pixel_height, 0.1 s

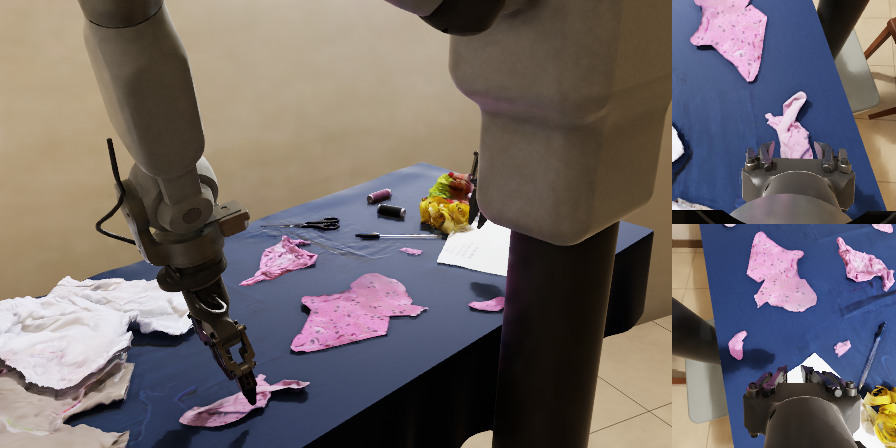R 234 534 1286, -33 93 -19, -50 0 87, 23. L -120 594 890, 23 96 13, 51 -1 -86, 65. Camera 625, 0 39 92, 100 0 0

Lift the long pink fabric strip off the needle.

R476220091500500500499 L240384031500501500501
